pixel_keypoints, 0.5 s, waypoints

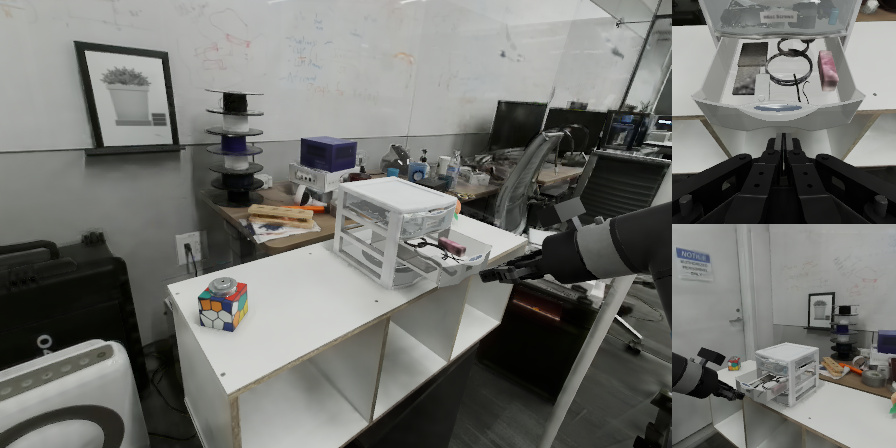R 275 89 578, -50 32 80, 80 -18 57, 1. Camera 375, 7 -92 -39

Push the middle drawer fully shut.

R698542560633570552637567546
